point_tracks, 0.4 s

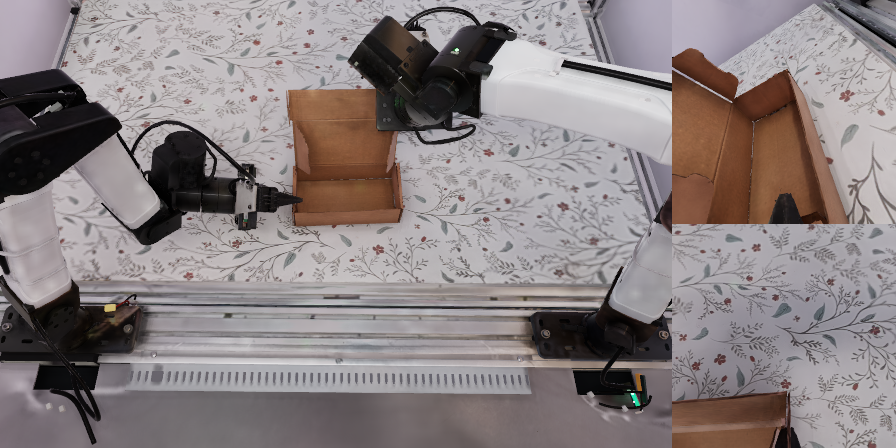R 105 -174 734, 0 -18 98, 100 -1 0, 0. L -67 -38 784, 96 5 27, -7 100 6, 0. Camera 750, 2 -45 -90
0: (419.0, 103.5, 0.616)
1: (398.7, 108.5, 0.734)
2: (412.1, 108.4, 0.734)
10: (217.7, 195.2, 0.751)
11: (293.8, 206.3, 0.784)
12: (294.6, 193.9, 0.783)

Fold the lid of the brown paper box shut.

0: (422.3, 152.1, 0.614)
1: (400.4, 127.7, 0.722)
2: (413.8, 127.4, 0.722)
10: (216.7, 196.8, 0.752)
11: (292.6, 208.6, 0.786)
12: (293.5, 196.2, 0.784)
